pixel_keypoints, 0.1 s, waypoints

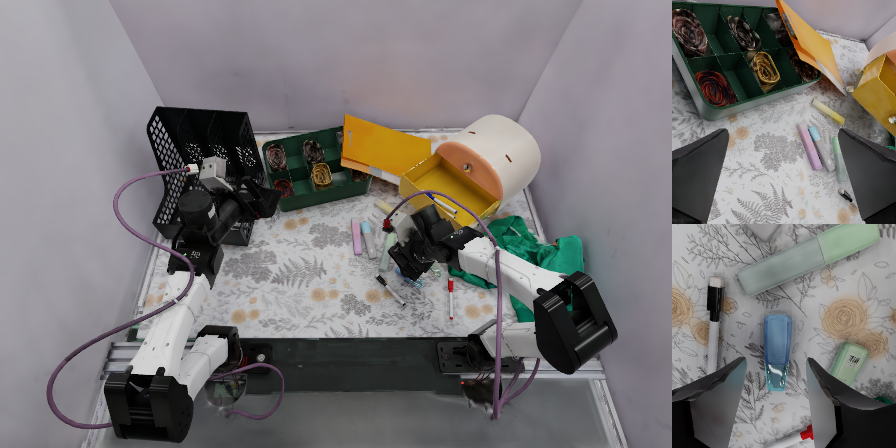R 191 108 974, -37 18 91, 64 -66 39, 49. L -172 -71 861, 40 -68 62, 82 -4 -57, 90. Camera 955, -2 -52 -86

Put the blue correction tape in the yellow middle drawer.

R599563516564583515580553516 L397508500
